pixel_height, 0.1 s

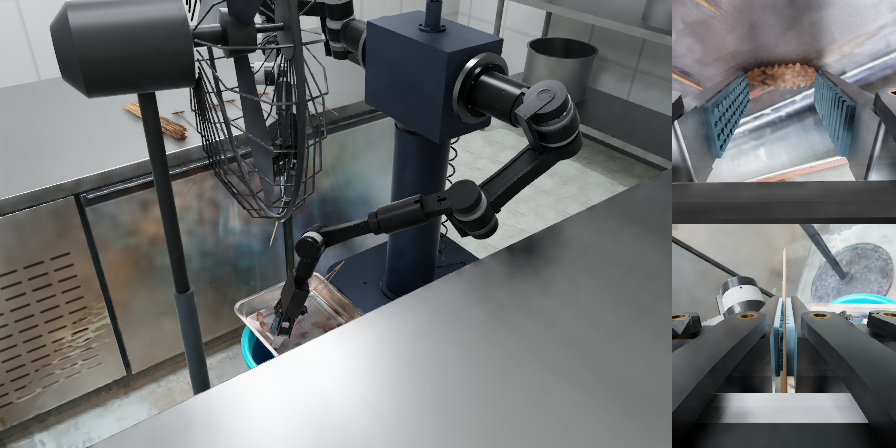R -124 781 1276, 5 61 -79, -66 61 43, 1. L -167 1177 1172, -37 93 -8, 16 -2 -99, 45. Camera 1522, 0 56 83, 100 0 0

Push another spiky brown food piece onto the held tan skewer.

R287194741500500500499 L275337346500500500500
